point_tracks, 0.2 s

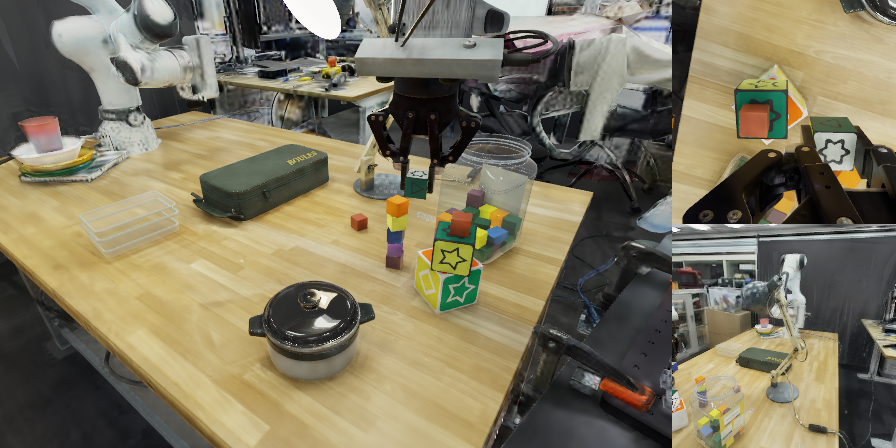R 108 -58 521, 3 87 50, -94 -14 30, 30. Camera 405, -3 -87 -49
0: (425.7, 85.9, 0.462)
1: (436.9, 182.4, 0.514)
2: (399.2, 178.3, 0.529)

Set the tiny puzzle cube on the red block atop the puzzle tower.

0: (464.6, 74.6, 0.444)
1: (460.2, 174.9, 0.500)
2: (444.0, 173.1, 0.506)
